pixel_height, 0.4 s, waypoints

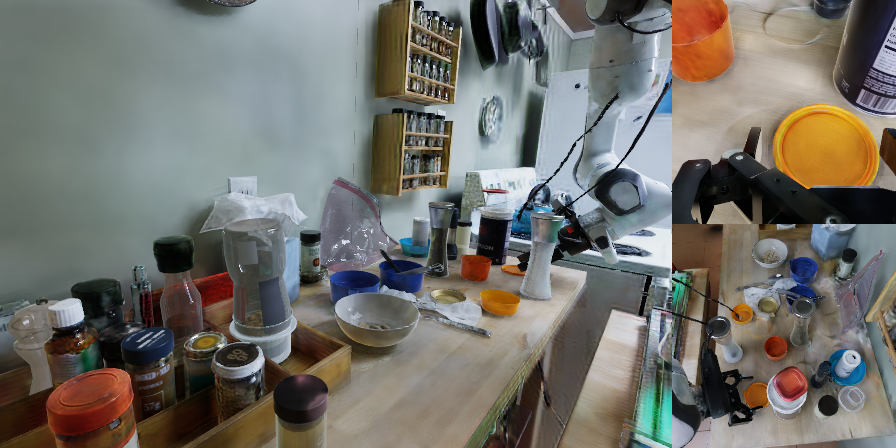R 499 291 900, -71 60 35, 46 3 89, 87. Camera 314, 0 21 98, 100 -2 0

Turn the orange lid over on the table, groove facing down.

R516267012503500500501
